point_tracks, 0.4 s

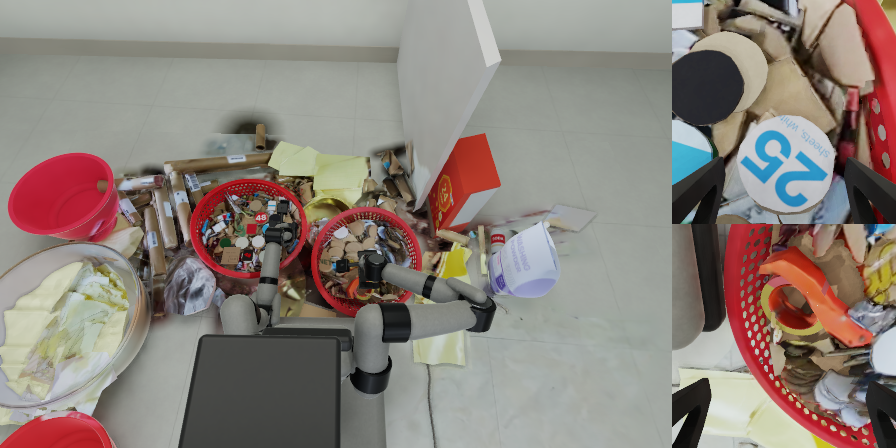R 108 182 1246, -2 47 88, -1 -88 47, 89. L -214 17 1480, 1 -11 99, 100 6 -1, 67. Camera 1504, 2 -48 -88
0: (370.0, 262.6, 1.140)
1: (367.2, 290.2, 1.220)
2: (365.6, 260.9, 1.271)
10: (280.4, 231.8, 1.361)
11: (295.5, 228.8, 1.480)
12: (275.0, 227.5, 1.481)

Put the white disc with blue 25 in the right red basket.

10: (280.8, 232.3, 1.368)
11: (296.1, 229.2, 1.487)
12: (275.4, 227.9, 1.488)
